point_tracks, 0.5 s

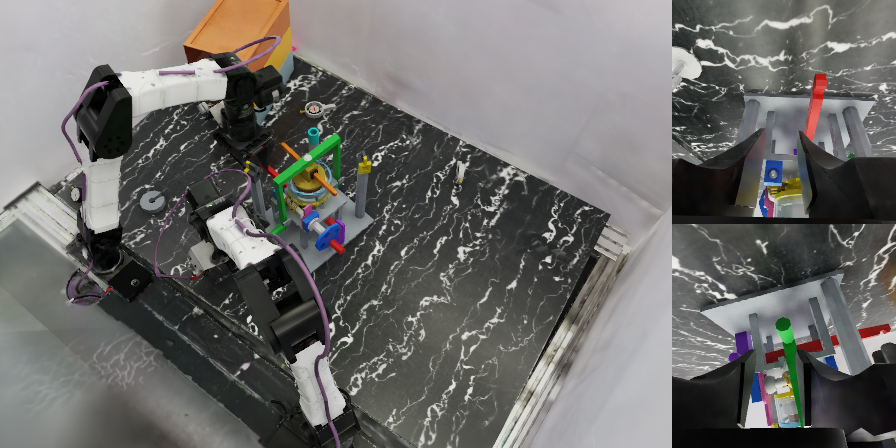R -144 24 1168, 15 19 97, -55 -80 24, 40. L -174 -123 1244, -4 53 85, 69 -60 41, 30. Camera 1105, 1 -53 -85
0: (248.5, 224.8, 1.052)
1: (273.7, 247.5, 1.161)
2: (258.4, 223.9, 1.176)
10: (251.9, 131.3, 1.142)
11: (265.0, 161.3, 1.254)
12: (247.9, 174.2, 1.234)

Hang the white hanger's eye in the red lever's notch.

0: (245.1, 259.2, 1.024)
1: (242.1, 261.8, 1.146)
2: (244.2, 227.8, 1.134)
10: (195.3, 150.3, 1.096)
11: (220.4, 174.4, 1.213)
12: (194.1, 190.9, 1.194)
